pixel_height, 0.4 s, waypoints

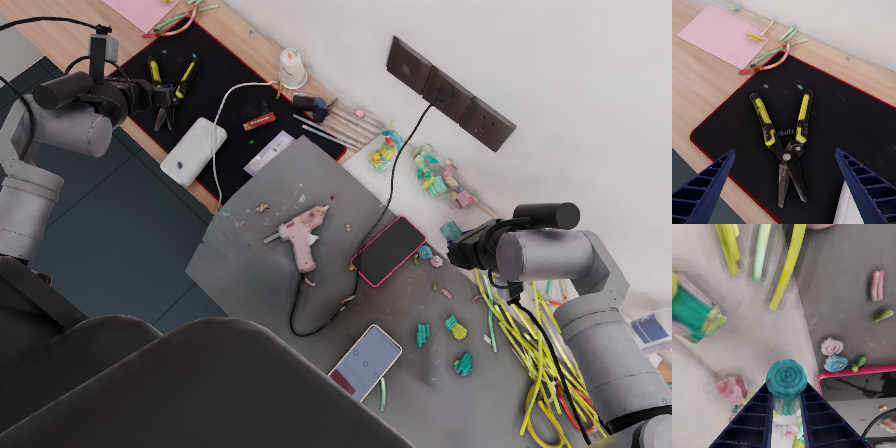R 238 810 233, -12 95 29, -87 4 -50, 25. L -398 752 555, 8 62 78, 99 0 -11, 103. Camera 847, 0 95 31, 100 0 0

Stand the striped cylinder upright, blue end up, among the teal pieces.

R459245065504477478475 L145084095500500500501
